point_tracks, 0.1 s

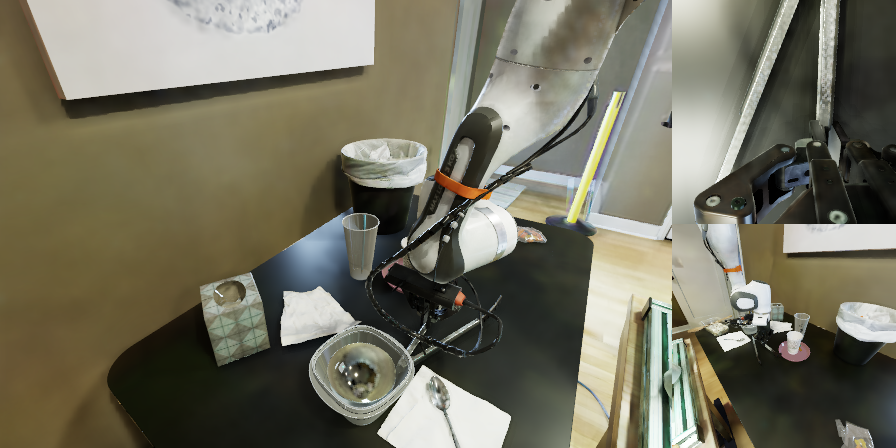R 205 220 729, 3 88 47, -78 -27 56, 10. Camera 568, -4 -88 -47
0: (432.6, 279.0, 0.673)
1: (433.3, 324.9, 0.721)
2: (420.9, 319.1, 0.738)

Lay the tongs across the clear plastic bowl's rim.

0: (436.1, 280.5, 0.680)
1: (435.1, 324.9, 0.730)
2: (426.6, 321.1, 0.741)
